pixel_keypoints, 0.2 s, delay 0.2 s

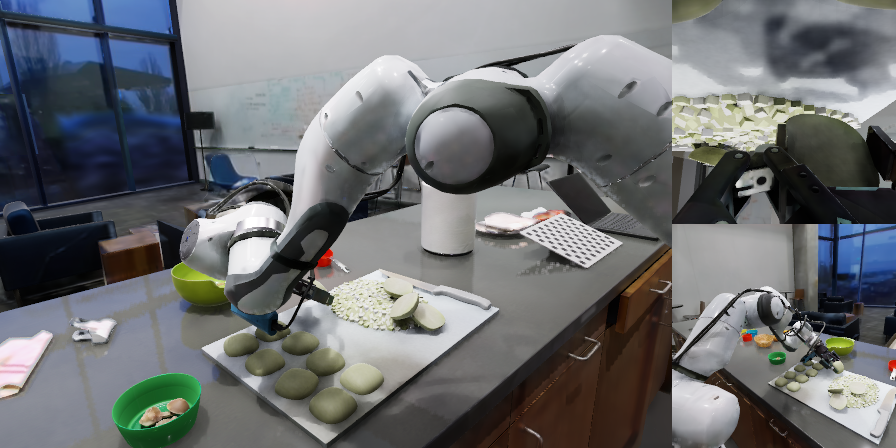R -36 160 895, 60 40 69, -69 -17 70, 62. Camera 429, -4 -97 -26

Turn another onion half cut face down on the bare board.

R446594505494624509473610500
